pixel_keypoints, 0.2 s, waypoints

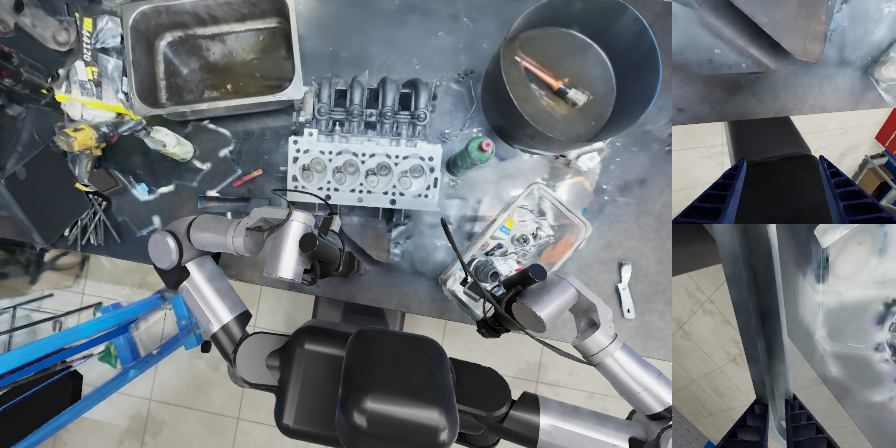R 390 264 865, -10 39 92, 72 -61 34, 14. L 30 121 804, 40 26 88, 92 -6 -40, 60. Camera 1006, -6 -3 -100

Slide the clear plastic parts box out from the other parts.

R669637499640650502644641497 L492561500528572498497572502
